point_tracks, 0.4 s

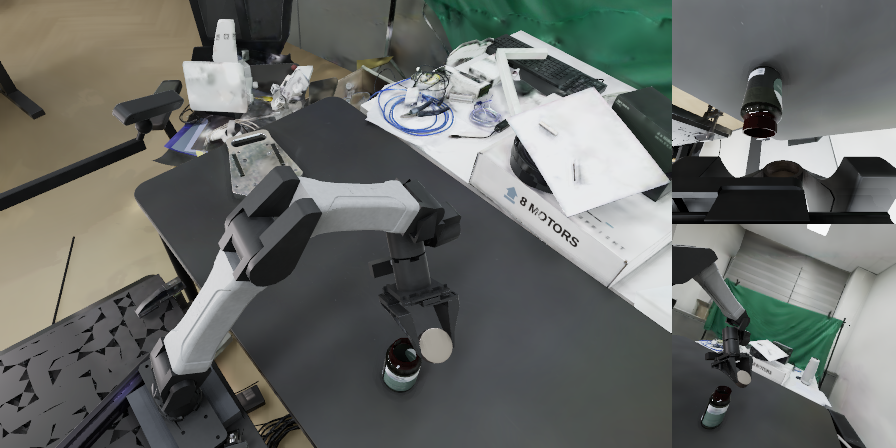R 158 194 748, 21 96 18, 95 -24 19, 51. Camera 862, 0 -65 -76
0: (421.2, 274.2, 0.726)
1: (413.8, 351.3, 0.741)
2: (454.4, 338.4, 0.754)

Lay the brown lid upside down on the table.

0: (452.8, 294.9, 0.677)
1: (438.4, 355.9, 0.736)
2: (456.6, 352.8, 0.739)
